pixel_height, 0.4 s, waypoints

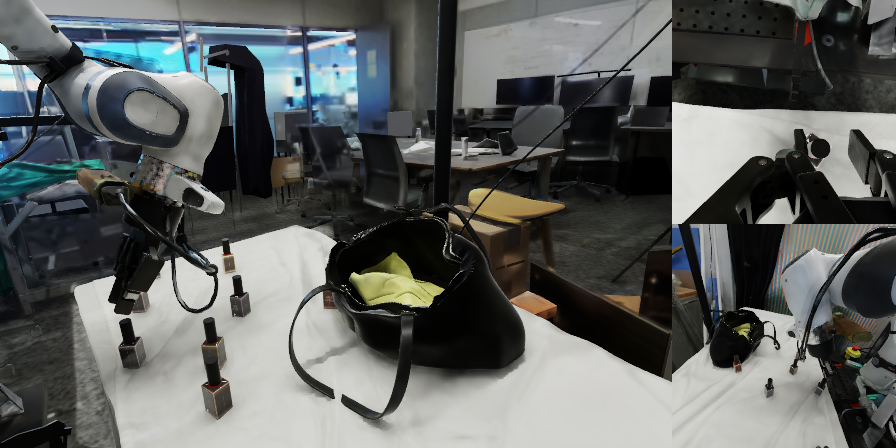R -332 283 526, -39 87 -31, -64 -1 77, 36. Camera 397, -1 32 95, 100 4 0

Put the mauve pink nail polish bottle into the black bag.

R126326071500500501501
